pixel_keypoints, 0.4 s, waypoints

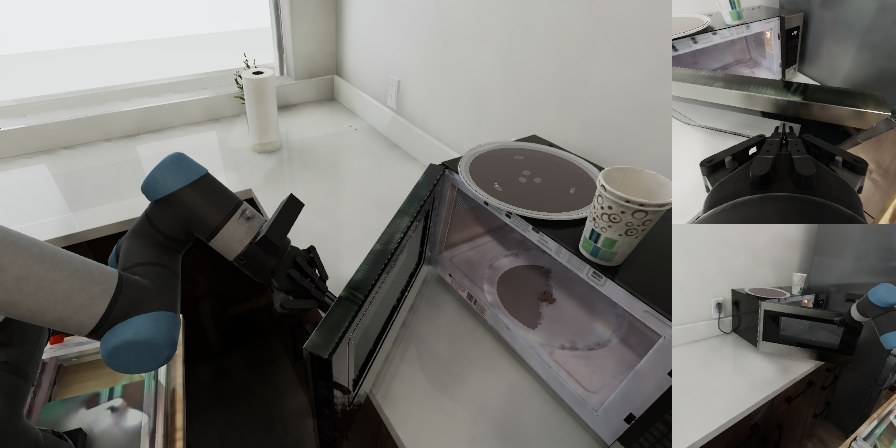R -8 121 580, 73 64 25, -27 61 -75, 1. Camera 705, 0 -78 -62

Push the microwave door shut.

R544625356604667407608683410
